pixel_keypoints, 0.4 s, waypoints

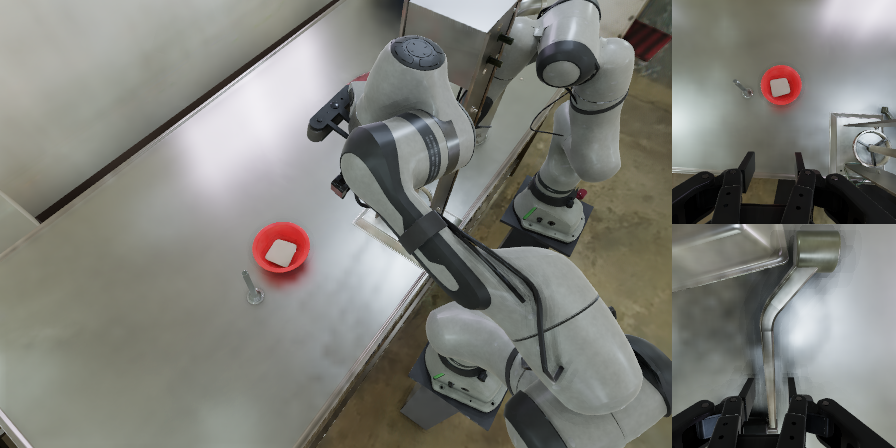R 300 -224 1511, 21 36 91, -63 -66 40, 36. L 23 -78 822, -22 36 90, 59 -69 42, 44. Camera 1198, -1 -52 -85

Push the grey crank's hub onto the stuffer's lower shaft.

R582381500588415500577401500 L531388491525419494504454492
